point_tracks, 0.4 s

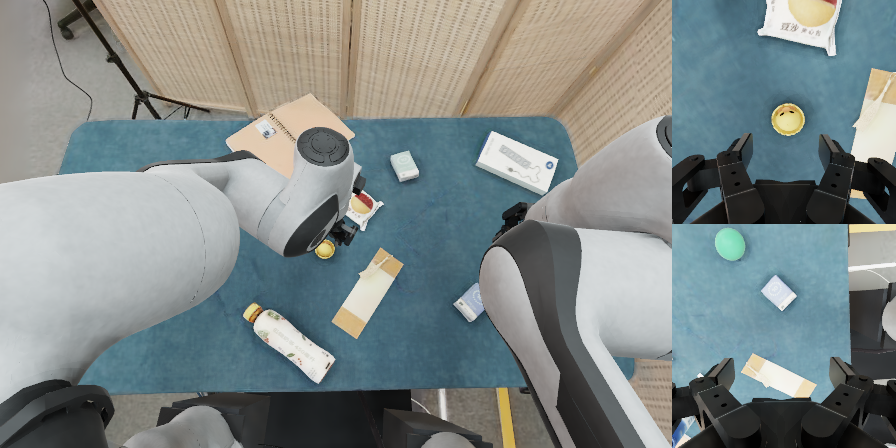R 253 69 551, -1 37 93, -10 92 -37, 85. L -25 20 774, -3 37 93, 89 44 -15, 59. Camera 840, 2 -38 -93
0: (545.3, 244.1, 0.439)
1: (499.7, 237.0, 0.570)
2: (504.8, 304.0, 0.531)
10: (324.0, 210.6, 0.663)
11: (340.6, 241.8, 0.768)
12: (308.0, 225.3, 0.780)

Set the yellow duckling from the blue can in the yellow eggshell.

10: (322.9, 212.4, 0.659)
11: (340.4, 243.8, 0.763)
12: (307.6, 227.2, 0.776)
